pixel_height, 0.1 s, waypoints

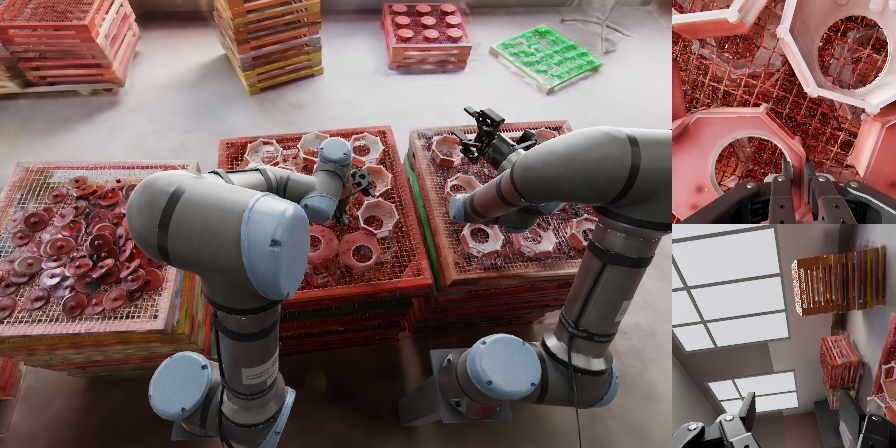R 336 675 746, -55 0 84, -11 99 -7, 74. L 7 925 588, 2 100 2, 47 1 -88, 14. Camera 954, 0 85 53, 100 0 0

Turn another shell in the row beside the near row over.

R452122283500500500514 L336209097501498500486
